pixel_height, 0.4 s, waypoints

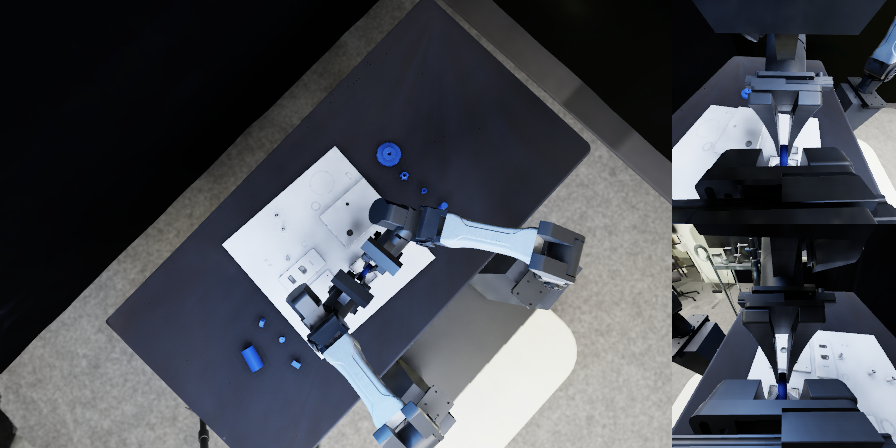R 80 1331 9, -56 51 -65, -75 1 66, 12. L 57 1325 -16, 56 50 66, 77 -3 -63, 11. Camera 1428, 0 100 8, 100 0 0

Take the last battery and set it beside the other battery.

R369267097500500500518 L359278103500500500490
